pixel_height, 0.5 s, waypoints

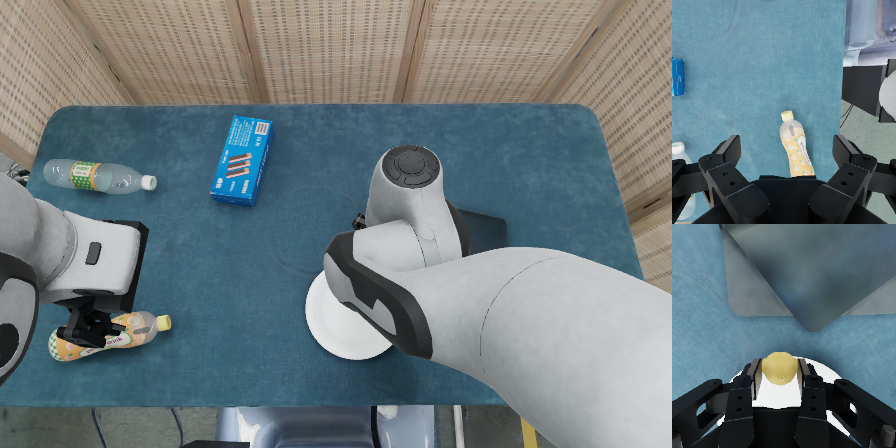R 93 762 231, 1 100 -2, 84 -2 -54, 32. L -281 547 107, -1 100 -1, -4 -1 -100, 85. Camera 847, 0 94 35, 100 0 0

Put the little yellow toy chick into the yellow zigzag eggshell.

R444324079503497501468
